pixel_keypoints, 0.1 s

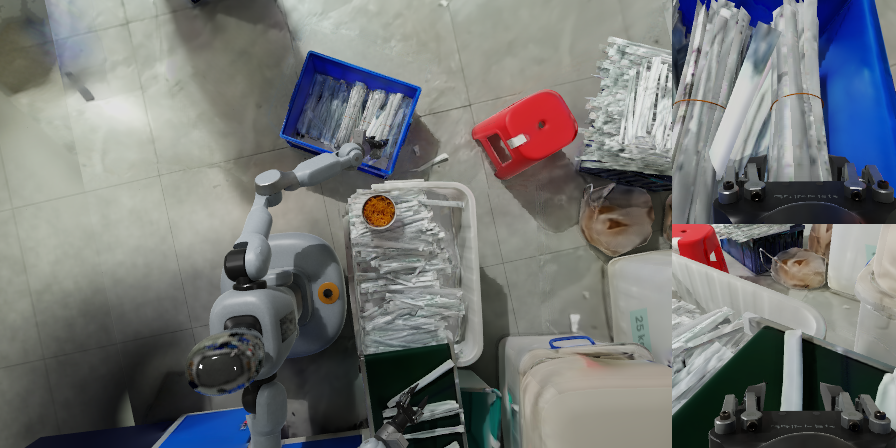R 312 609 1458, 64 -48 60, 61 79 -2, 53. L 209 -387 1812, 52 -39 76, 86 28 -43, 57. Camera 2004, -4 0 -100

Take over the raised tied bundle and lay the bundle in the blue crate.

R567786500580739500590759500 L534383512549375516542373506
